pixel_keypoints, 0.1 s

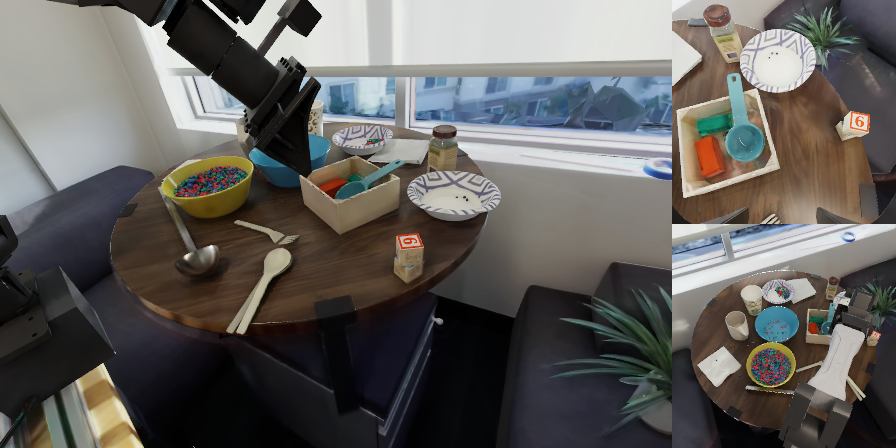R -52 -88 450, 70 46 55, 26 55 -79, 58. Camera 335, -10 -81 -58

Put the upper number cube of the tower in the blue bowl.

R435363470501438460509479459
